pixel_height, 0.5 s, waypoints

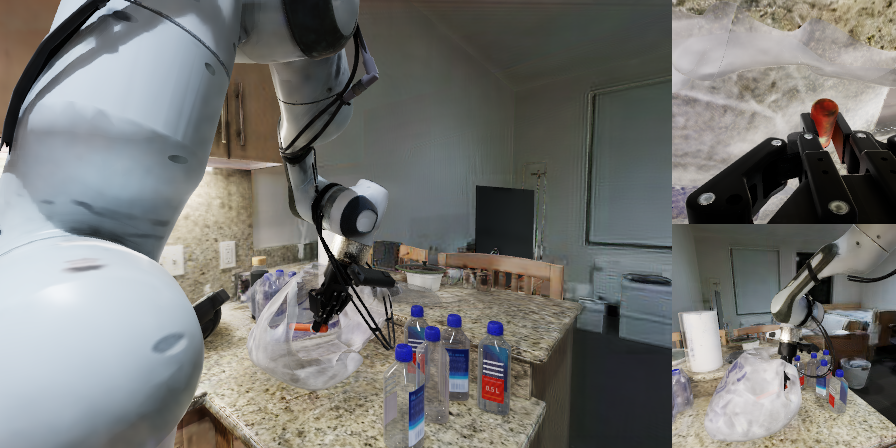R -40 285 738, -36 93 2, -64 -23 -73, 18. Camera 435, 0 7 100, 100 1 0

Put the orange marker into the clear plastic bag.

R313351082496501495482
